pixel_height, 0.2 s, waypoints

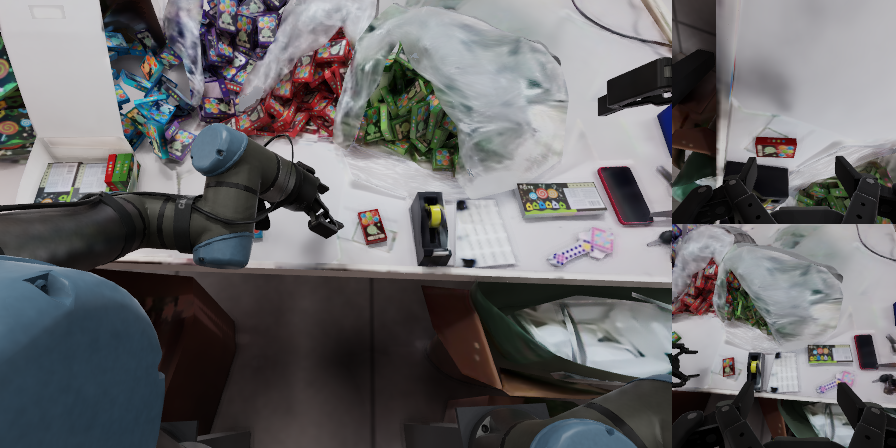R 358 314 320, -1 88 47, 100 -1 4, 88. L 8 664 378, 52 84 18, -32 0 95, 87. Camera 747, 2 89 46, 100 -2 0

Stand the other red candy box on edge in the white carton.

R639107432500500500501 L361218058501511496501
